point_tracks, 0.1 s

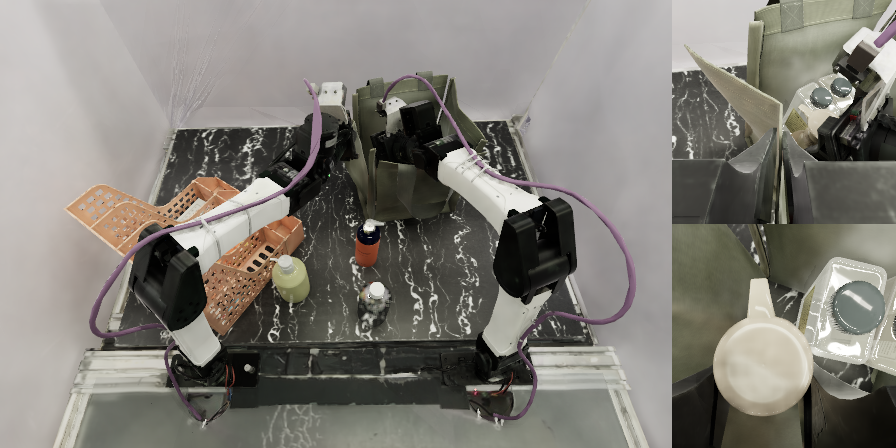R 129 -159 885, -35 -24 90, 87 -44 22, 46. L 34 -201 776, 36 -70 62, 92 14 -38, 3. Camera 846, -2 -51 -86
0: (413.7, 164.6, 0.777)
1: (376.1, 165.7, 0.878)
2: (398.2, 155.2, 0.893)
10: (331.3, 165.3, 0.701)
11: (356.2, 132.9, 0.771)
12: (346.4, 132.5, 0.780)

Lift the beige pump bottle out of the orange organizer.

0: (413.4, 168.0, 0.776)
1: (383.0, 167.2, 0.882)
2: (389.9, 163.8, 0.888)
10: (330.8, 165.8, 0.702)
11: (355.1, 133.8, 0.773)
12: (346.7, 133.4, 0.781)
